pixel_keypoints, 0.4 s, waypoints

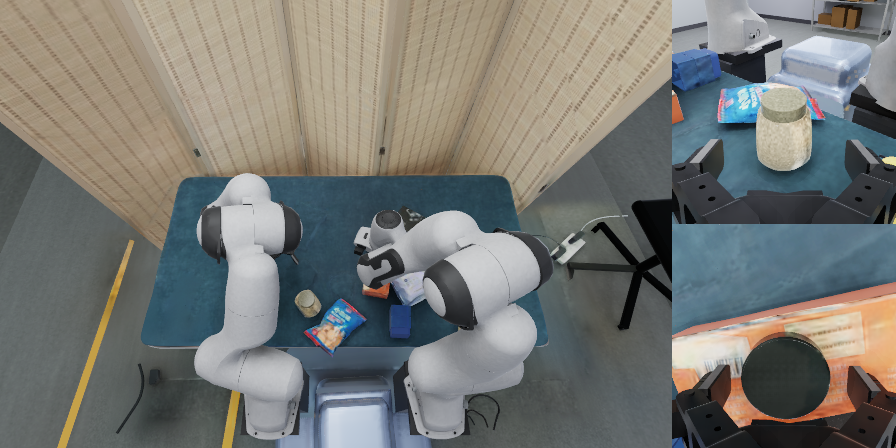R 150 148 1258, 3 49 87, 41 -80 44, 82. L -169 158 1210, 59 80 -7, -78 56 -28, 85. Camera 1242, -2 -49 -87

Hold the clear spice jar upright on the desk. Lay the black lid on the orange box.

R545541501536584499548543503 L429525497436582497463555498
